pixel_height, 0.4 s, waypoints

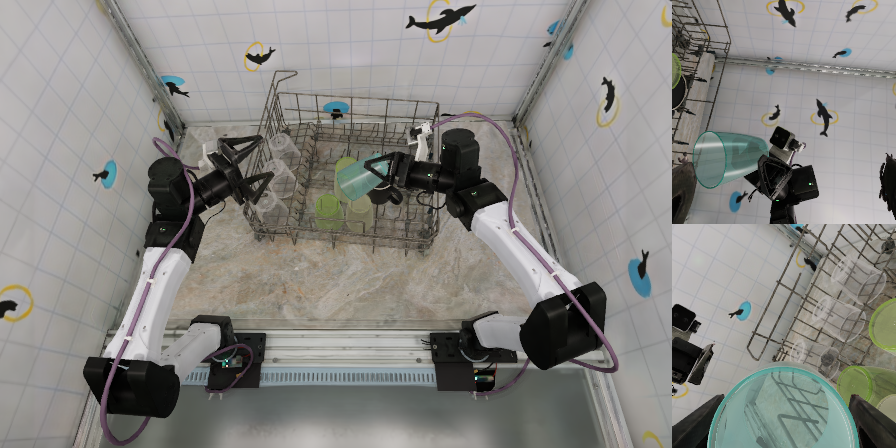R 62 643 497, -86 27 43, 45 79 41, 63. L -171 584 479, 77 4 64, -3 -99 10, 95. Camera 954, -3 87 49, 100 4 0

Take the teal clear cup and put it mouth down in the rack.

R390180272529465447459 L261162359494498498501
